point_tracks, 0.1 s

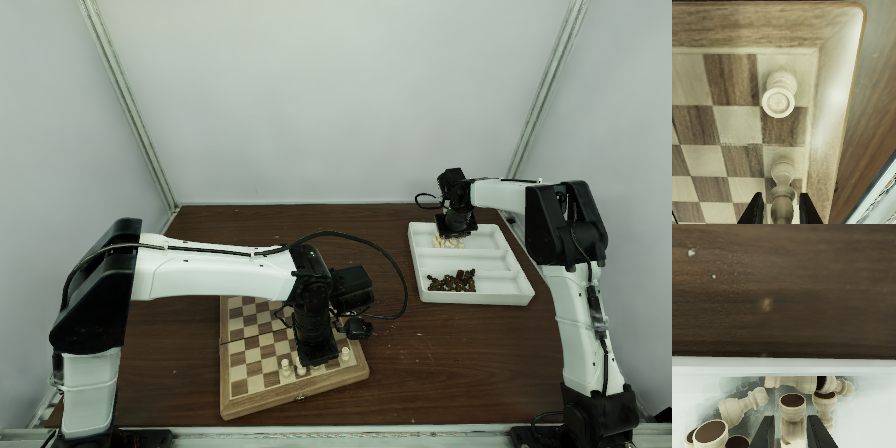R 345 31 947, 19 43 88, 98 -17 -13, 22. L -39 257 618, 0 76 65, 27 63 -73, 22. Camera 656, -1 -78 -63
0: (457.8, 216.5, 0.841)
1: (444.6, 235.7, 0.950)
2: (459.1, 233.4, 0.944)
10: (312.9, 322.2, 0.540)
11: (318.3, 366.8, 0.603)
12: (313.4, 346.6, 0.634)

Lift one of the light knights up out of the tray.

0: (457.8, 218.2, 0.849)
1: (444.8, 236.9, 0.958)
2: (458.8, 234.7, 0.953)
10: (312.6, 318.8, 0.534)
11: (318.2, 364.1, 0.597)
12: (313.3, 344.1, 0.627)
